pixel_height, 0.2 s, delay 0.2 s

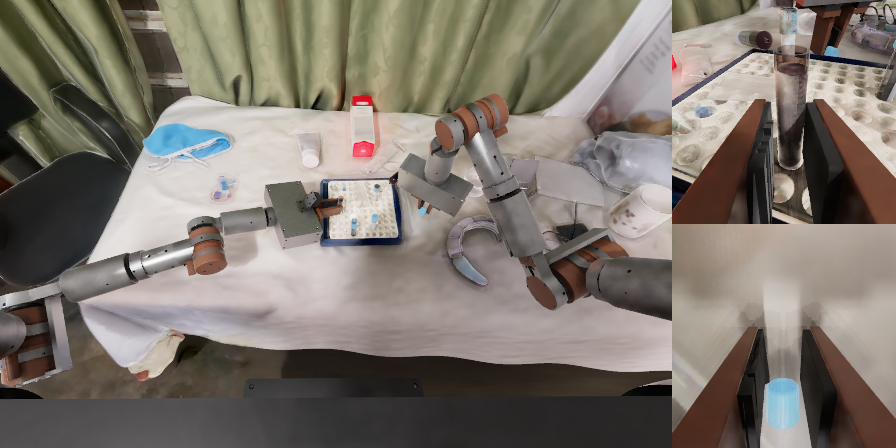R 224 630 452, 14 97 20, 80 0 -60, 15. L 0 601 426, 89 26 36, 37 1 -93, 12. Base. Head 0 58. Camera 646, 1 85 53, 100 -1 0

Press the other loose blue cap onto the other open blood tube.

R428203025499500499485 L335206048500500501488 B500500500 E500499
